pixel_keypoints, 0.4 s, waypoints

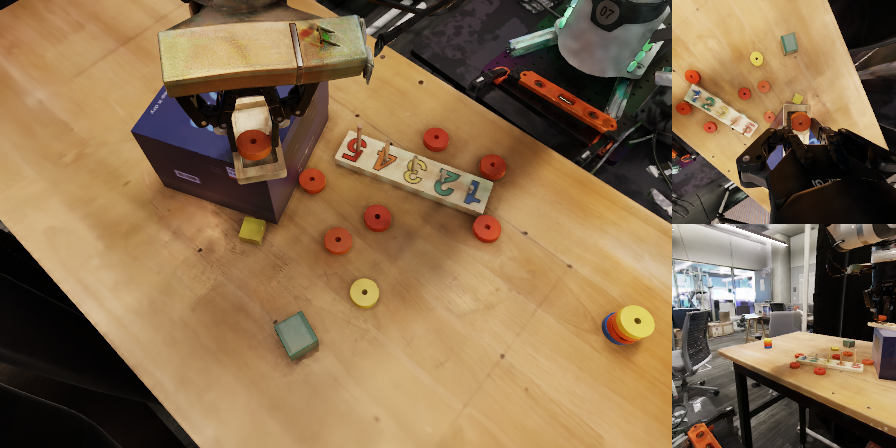R -86 -90 489, -6 56 83, -97 15 -18, 35. Camera 556, 0 -46 -89

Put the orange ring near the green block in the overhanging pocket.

R408229521429376510409380523
